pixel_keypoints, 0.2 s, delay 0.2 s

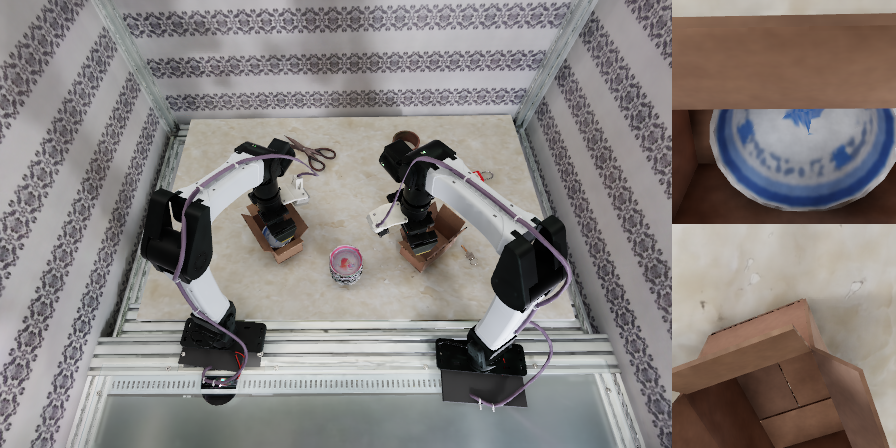R 170 12 871, 3 51 86, -31 -81 49, 92. L -160 -7 962, -1 51 86, 54 73 -42, 92. Camera 925, -2 -50 -87

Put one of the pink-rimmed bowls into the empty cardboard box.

R561474490556551488553483494 L427436440447507442424455450
